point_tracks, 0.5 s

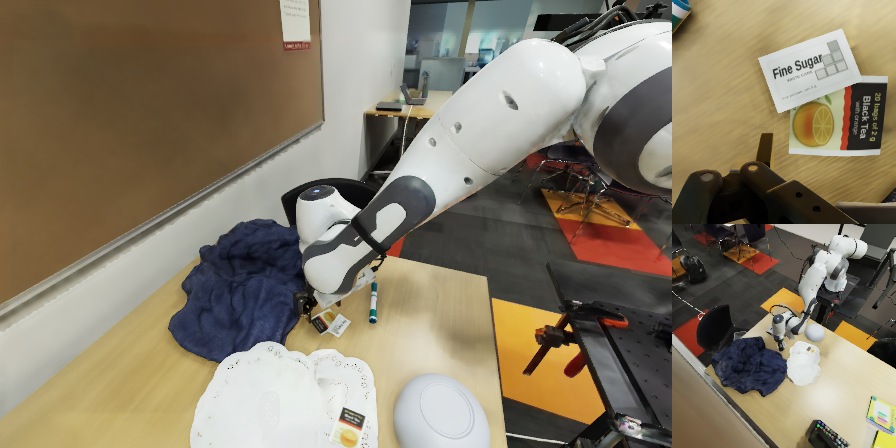R -32 226 712, 1 83 55, -82 33 -47, 84. Camera 604, -1 -84 -55
0: (321.4, 278.4, 0.645)
1: (339.8, 302.9, 0.736)
2: (305.8, 322.3, 0.687)

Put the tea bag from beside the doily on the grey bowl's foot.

0: (319.9, 283.7, 0.655)
1: (338.2, 307.6, 0.746)
2: (304.5, 326.8, 0.697)
